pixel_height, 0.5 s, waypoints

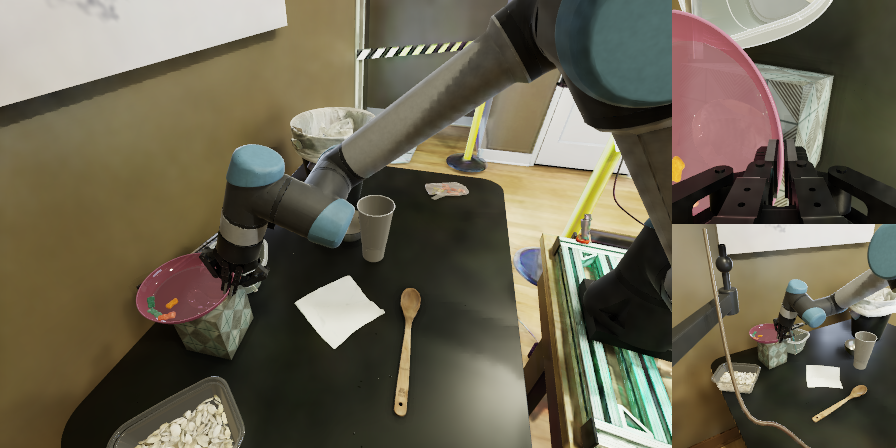R -223 476 436, -36 93 5, 93 36 -10, 4. Camera 637, -2 60 80, 100 3 0

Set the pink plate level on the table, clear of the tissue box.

R294247272500500505496
